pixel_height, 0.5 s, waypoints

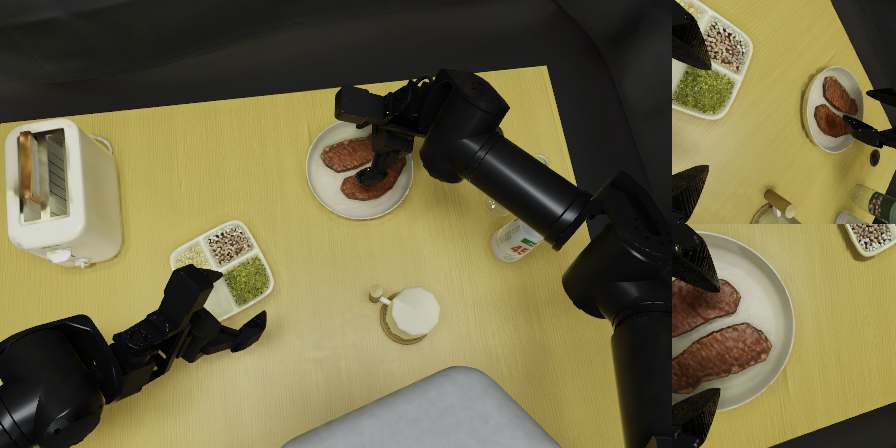R 37 951 400, -42 90 8, 5 -7 100, 92. L -149 884 126, 45 76 47, 76 -5 -64, 91. Camera 1017, 0 96 26, 100 0 0

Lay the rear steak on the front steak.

R353142069503501499500 L245292132500500500501
